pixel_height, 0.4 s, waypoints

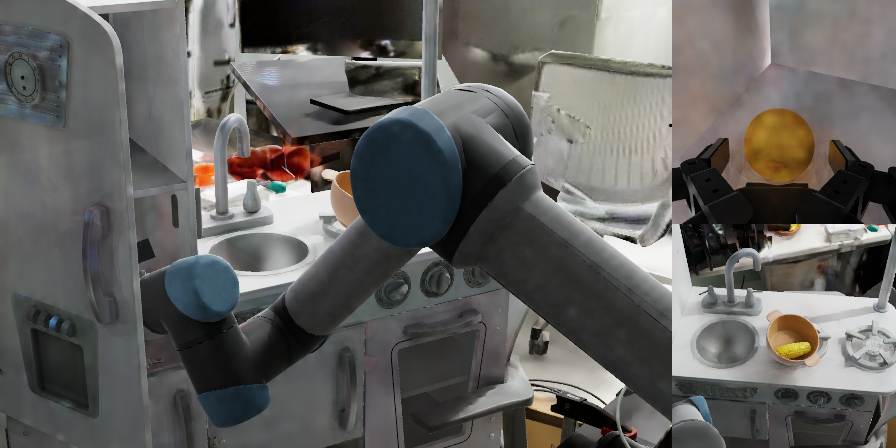R -336 617 1211, -67 48 56, 64 0 76, 85. Camera 835, 0 36 93, 100 0 0

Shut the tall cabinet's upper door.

R141335256500502499501
